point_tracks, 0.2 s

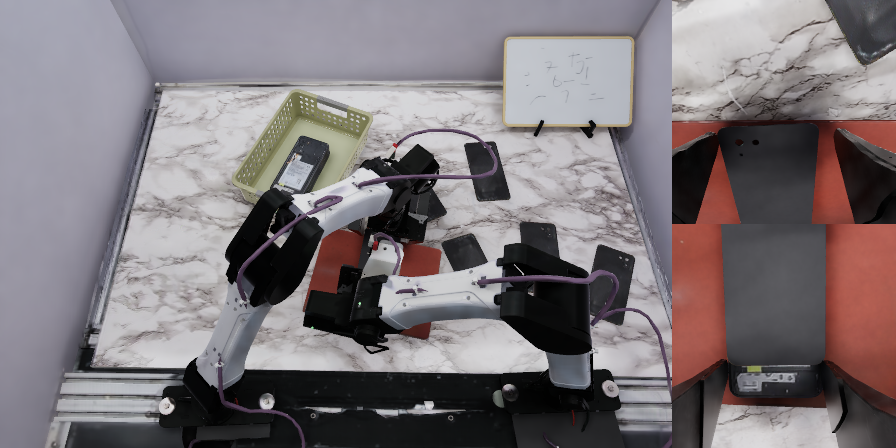R 67 147 952, 14 -26 96, 98 19 -9, 76. L 104 17 1028, 9 17 98, 98 17 -12, 92. Camera 940, -2 -49 -87
0: (365.7, 328.8, 0.837)
1: (346.6, 295.2, 0.956)
2: (395.4, 305.3, 0.947)
10: (386.4, 222.2, 0.910)
11: (412.8, 236.8, 1.021)
12: (359.5, 227.5, 1.035)

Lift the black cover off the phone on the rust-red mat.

0: (367.2, 331.9, 0.848)
1: (353.2, 298.7, 0.967)
2: (394.5, 306.8, 0.957)
10: (386.7, 223.4, 0.917)
11: (413.4, 236.8, 1.028)
12: (360.1, 228.1, 1.042)
